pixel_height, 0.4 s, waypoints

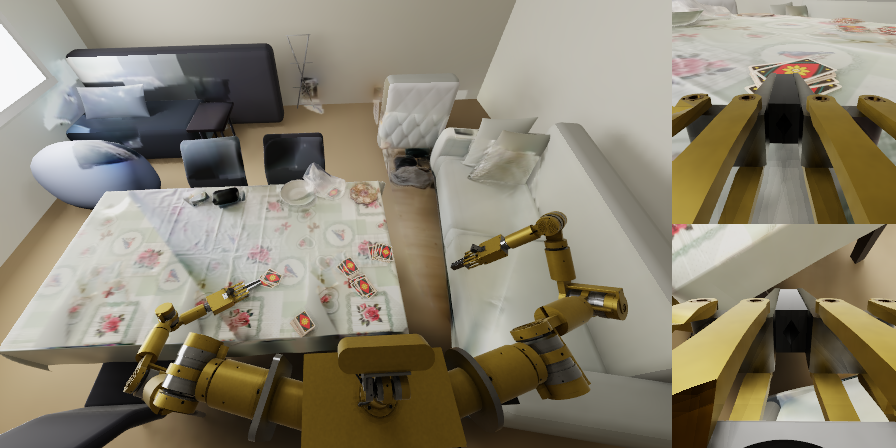R 496 1019 564, -47 88 10, 43 13 90, 0. L -393 1183 569, 78 21 59, 61 -1 -79, 0. Camera 1201, -1 79 62, 100 1 0

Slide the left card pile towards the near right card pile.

R455266183 L258283015500500500500
